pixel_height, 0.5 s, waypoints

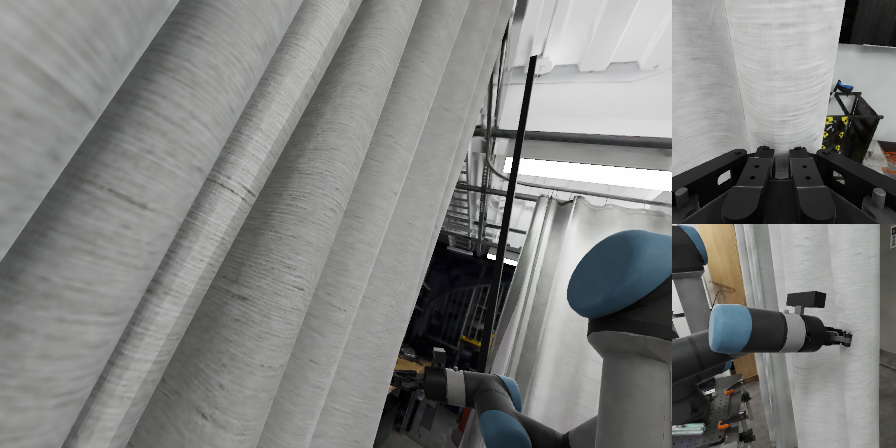R 196 156 772, -89 34 31, 32 -3 95, 5. Camera 473, -9 -21 97, 91 -40 0

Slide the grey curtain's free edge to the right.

R352378316500499500495
